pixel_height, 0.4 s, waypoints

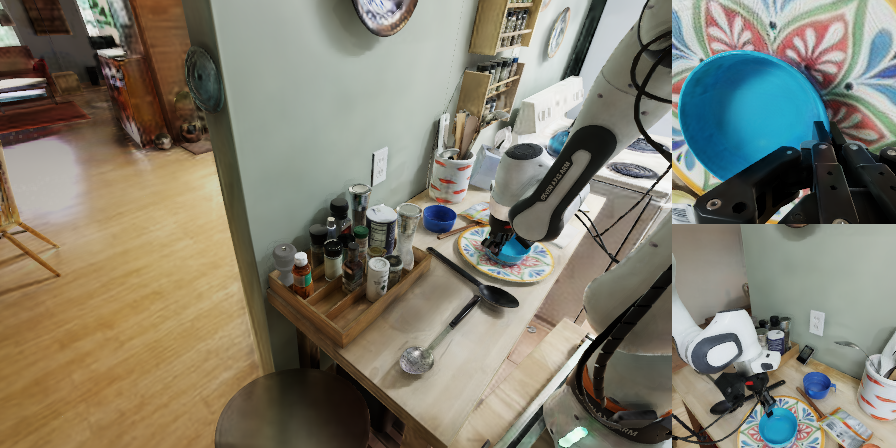R 454 599 732, 18 96 21, -81 27 -52, 5. Camera 644, 0 57 82, 100 0 0

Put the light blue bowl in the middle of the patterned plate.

R496251043500500500496
